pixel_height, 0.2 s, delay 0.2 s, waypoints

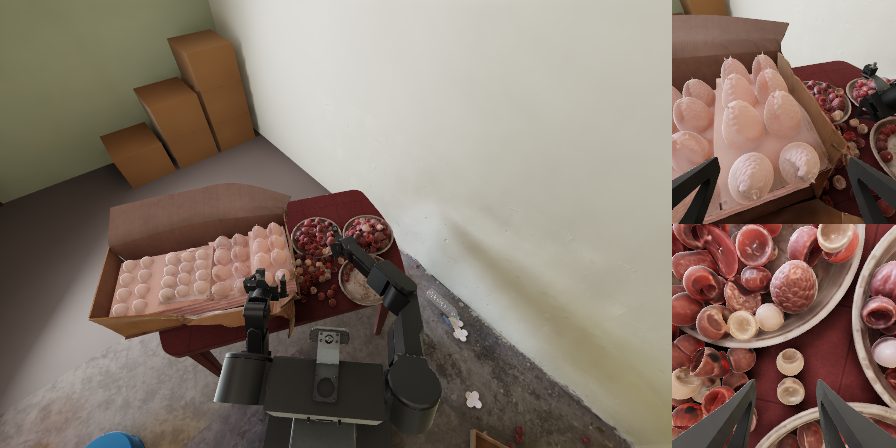R 27 1126 740, -19 91 38, 90 0 44, 47. L -232 920 493, 5 36 93, 100 -1 -5, 99. Camera 1204, 1 78 63, 100 -1 0

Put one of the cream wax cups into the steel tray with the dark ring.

R338252071499500499501
